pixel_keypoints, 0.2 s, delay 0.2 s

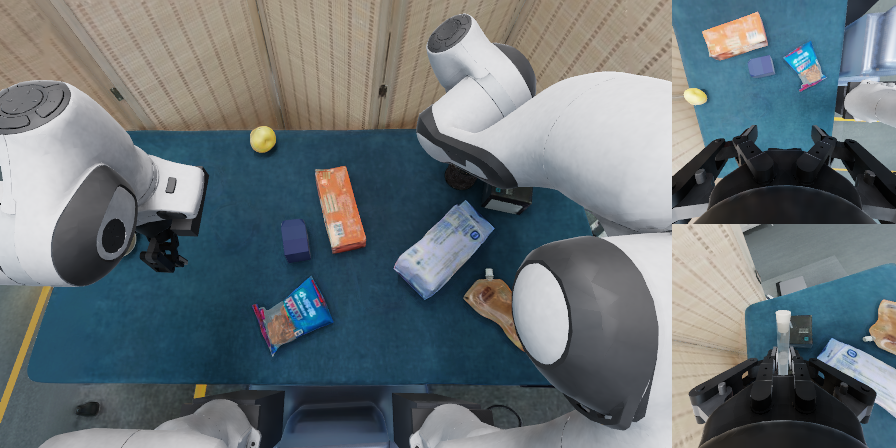R 352 -198 782, 56 26 78, -19 96 -19, 18. L -254 20 597, 1 36 93, -3 93 -36, 85. Camera 875, -2 -39 -92

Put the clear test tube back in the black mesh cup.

R660334506678363493678376497
